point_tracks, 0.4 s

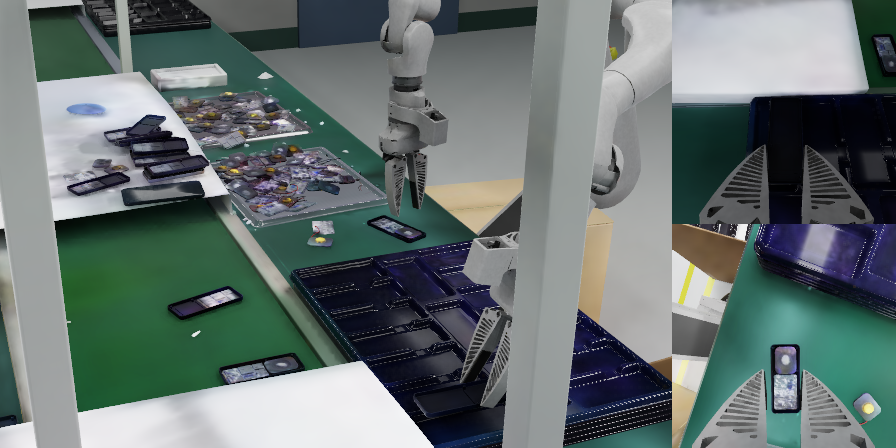R 139 -38 2002, 1 92 38, -76 26 -59, 49. L 197 221 1374, -35 90 25, -34 -38 86, 50. Camera 837, 0 -91 -40
0: (406.7, 147.4, 1.956)
1: (418.3, 200.6, 2.022)
2: (393.3, 209.1, 1.981)
10: (515.1, 308.6, 1.344)
11: (468.7, 373.0, 1.404)
12: (492.5, 399.2, 1.344)

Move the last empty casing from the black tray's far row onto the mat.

0: (388.3, 133.4, 1.987)
1: (401.2, 186.8, 2.051)
2: (374.3, 194.1, 2.013)
10: (501.3, 281.8, 1.374)
11: (459.2, 347.4, 1.431)
12: (475.0, 367.2, 1.383)
